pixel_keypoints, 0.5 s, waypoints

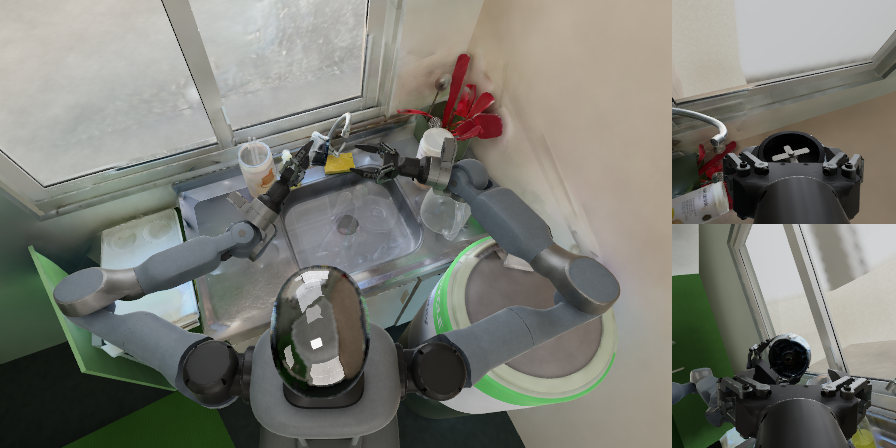R 40 -168 980, -98 -18 4, 15 -67 73, 103. L -56 -196 985, 61 -80 3, -2 -5 -100, 90. Camera 1119, 1 -47 -88

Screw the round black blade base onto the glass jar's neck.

R525401503473409503483370503 L449441500477378515480390486
